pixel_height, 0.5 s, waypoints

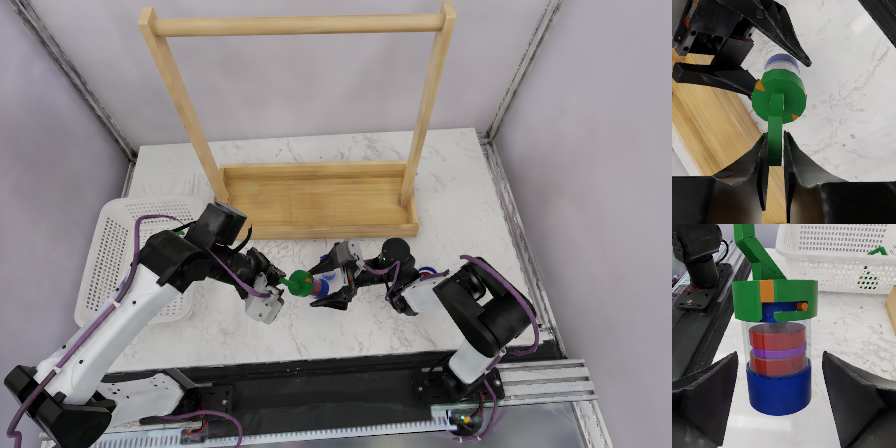R -60 818 311, -99 -2 -17, -17 -2 99, 69. L -121 718 292, 70 71 -3, -52 48 -70, 10. Camera 965, -1 87 50, 100 1 0

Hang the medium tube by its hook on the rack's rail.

R312287154503501503501 L280278248500499501490
